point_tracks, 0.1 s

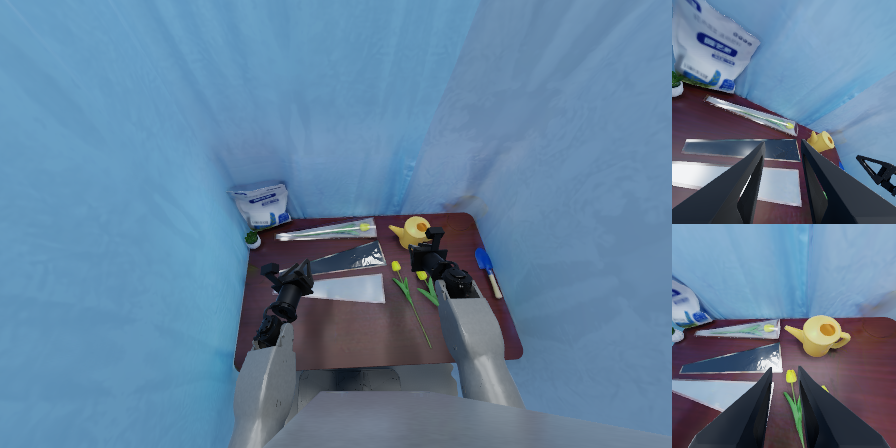R 256 74 814, -19 -38 91, 98 -5 19, 30. L -101 121 748, 20 -65 73, 80 -32 -50, 42. Base. Head 0 60. Camera 982, -1 -51 -86
0: (435.7, 266.8, 0.705)
1: (408.0, 247.5, 0.809)
2: (422.4, 246.5, 0.819)
10: (288.1, 300.2, 0.660)
11: (309.6, 262.4, 0.733)
12: (294.3, 267.5, 0.764)
base: (0.000, 0.000, 0.000)
head: (0.000, 1.041)

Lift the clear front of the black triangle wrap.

0: (432.3, 264.8, 0.722)
1: (404.6, 247.2, 0.826)
2: (418.3, 246.1, 0.837)
10: (287.4, 300.9, 0.673)
11: (308.6, 262.6, 0.740)
12: (294.8, 268.0, 0.776)
base: (0.000, 0.000, 0.001)
